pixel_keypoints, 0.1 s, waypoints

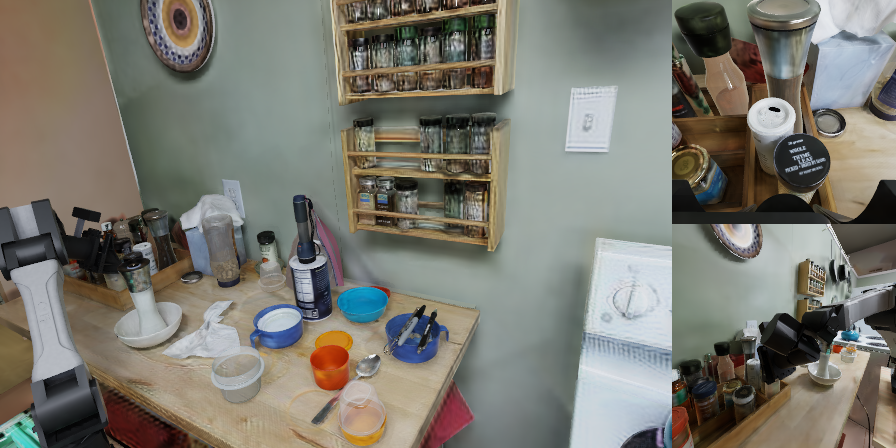R -585 121 1112, 55 17 82, 81 14 -57, 46. Camera 548, -9 -93 -36

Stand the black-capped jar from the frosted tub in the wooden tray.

R234560500277564497288570503
